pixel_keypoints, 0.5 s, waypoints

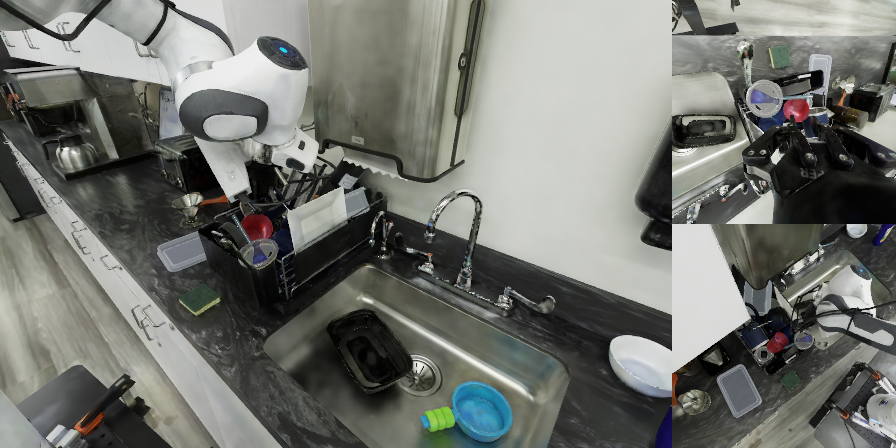R -171 -45 708, -29 53 80, -52 -79 33, 34. Camera 742, -3 -86 -51

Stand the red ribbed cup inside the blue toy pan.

R420422598419485587408455585
